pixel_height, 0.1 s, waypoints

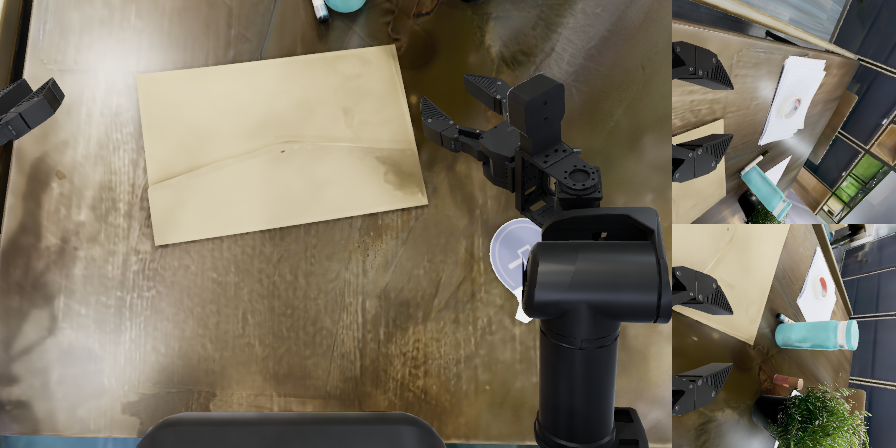R 185 764 352, -41 56 72, 87 0 50, 61. L -340 759 346, 46 40 79, 82 -53 -22, 56. Camera 860, 5 97 23, 100 -5 0

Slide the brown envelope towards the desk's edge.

R409091086500498500499 L047087091483500484499
